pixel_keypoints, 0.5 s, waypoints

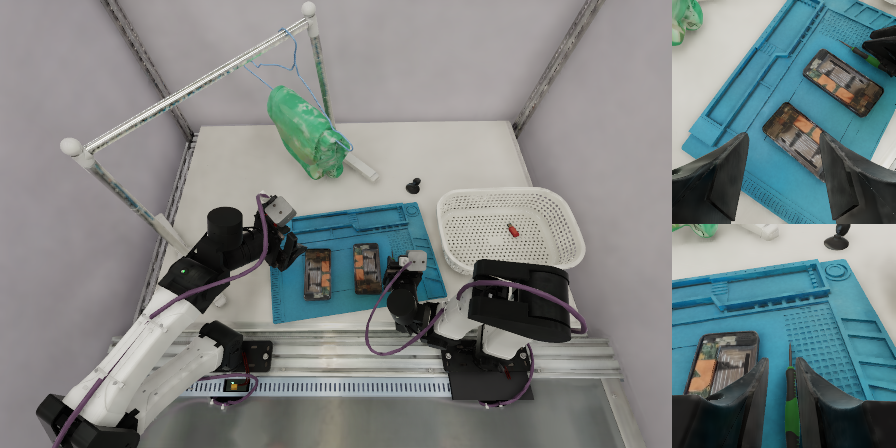R 152 91 846, -1 -81 59, 100 3 6, 24. L -92 31 730, 70 -31 64, 65 66 -38, 59. Camera 851, -2 -49 -87

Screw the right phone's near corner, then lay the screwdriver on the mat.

R600594351573524368603522368 L413551500471541498448502502
